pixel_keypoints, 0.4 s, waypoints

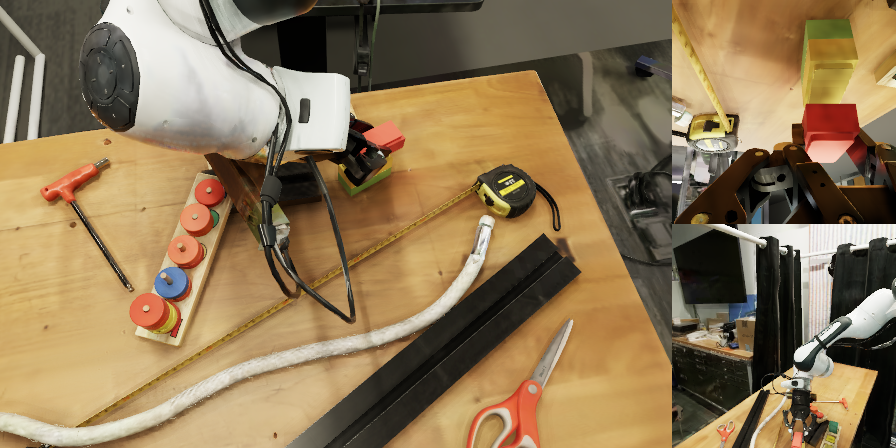R 43 -98 634, 57 1 82, -52 -77 38, 32. Camera 601, 0 -46 -89

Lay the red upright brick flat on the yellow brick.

R462369519531395523522378504
